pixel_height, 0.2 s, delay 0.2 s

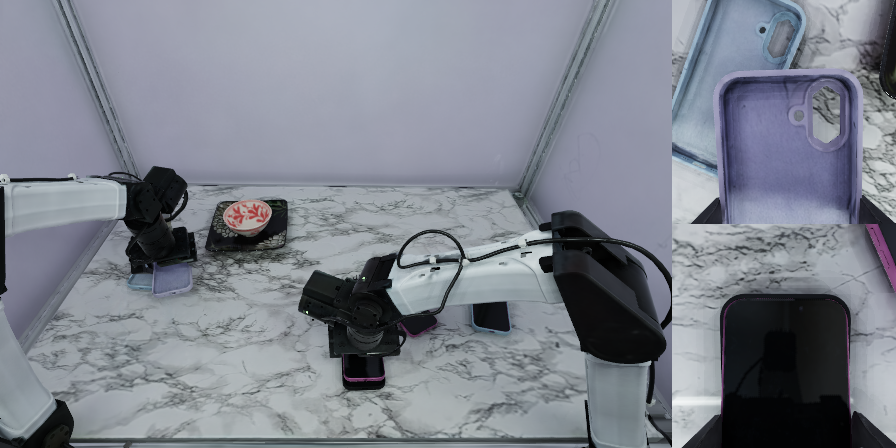R 56 613 384, 3 93 36, 100 -4 2, 71. L -340 580 546, -10 95 31, 95 0 31, 74. Camera 645, 1 65 76, 100 -1 0

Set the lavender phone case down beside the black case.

R362343032500500499490 L171262070502498502490
